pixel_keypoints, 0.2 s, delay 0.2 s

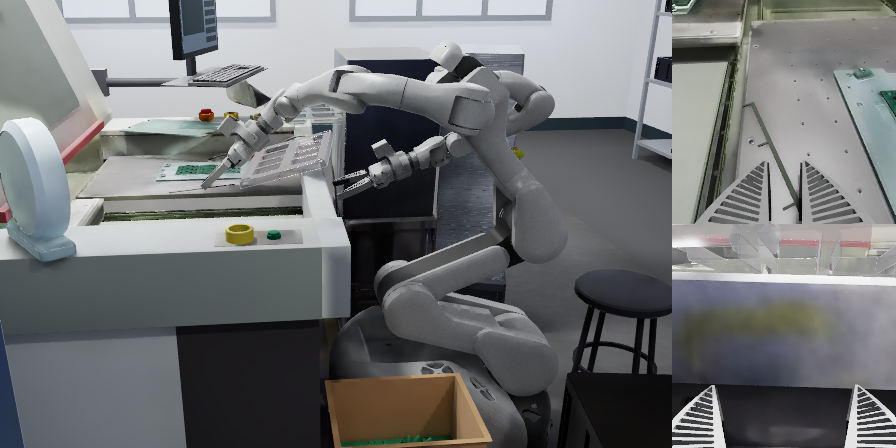R 7 -109 2149, -93 36 2, -12 -37 92, 119. L -388 -123 2035, -72 66 22, -2 -34 94, 28. Camera 599, 0 -94 -34

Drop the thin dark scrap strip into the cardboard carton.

L399399500372438494372441507
